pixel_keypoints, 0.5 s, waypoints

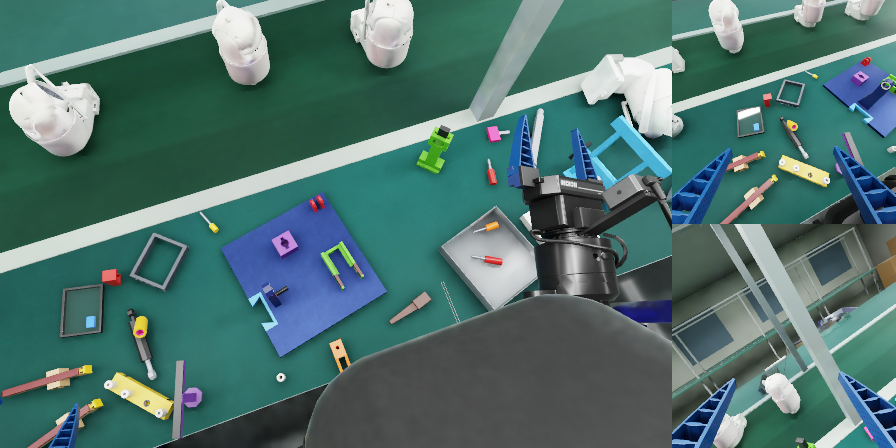R 292 -125 623, -4 -97 23, 89 7 46, 101. L -393 244 594, 7 -57 82, 100 6 -4, 101. Camera 878, 0 -33 -94

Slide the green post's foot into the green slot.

R707493500674348498728384507
